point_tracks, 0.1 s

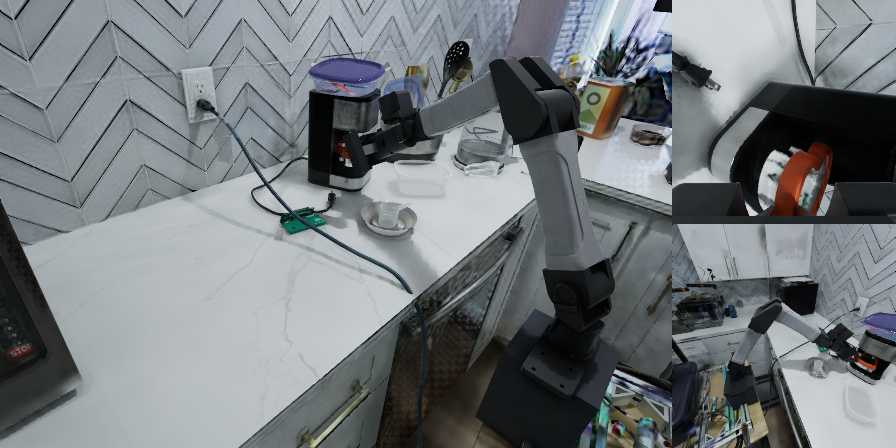R 77 -183 1007, -58 13 80, -33 -94 -9, 17. Camera 488, 5 -84 -53
0: (397.9, 140.5, 0.910)
1: (367.7, 161.1, 1.008)
2: (363.1, 147.5, 1.005)

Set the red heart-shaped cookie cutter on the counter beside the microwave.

0: (406.0, 143.6, 0.883)
1: (373.2, 161.4, 0.981)
2: (370.6, 153.9, 0.979)
